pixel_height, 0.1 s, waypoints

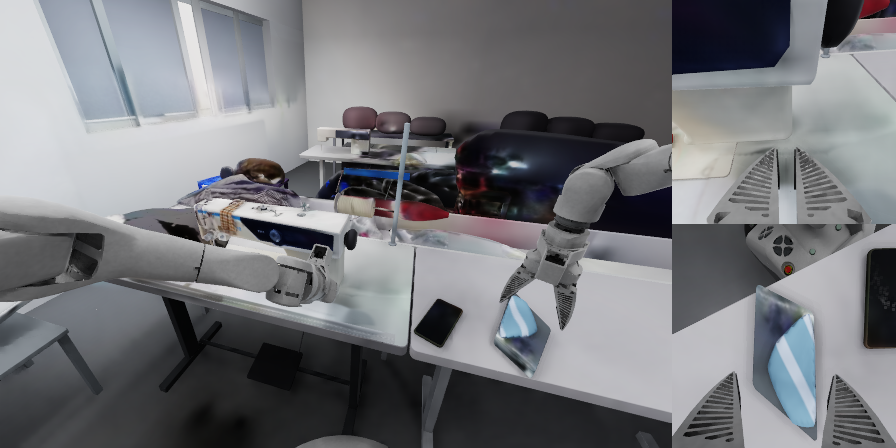R 490 506 502, 0 100 0, -73 0 68, 119. L -16 547 632, 20 68 71, 95 4 -31, 21. Base. Camera 581, 0 46 89, 100 0 0

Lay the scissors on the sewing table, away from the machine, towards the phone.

R531311075500499500501 L243280051494431497501
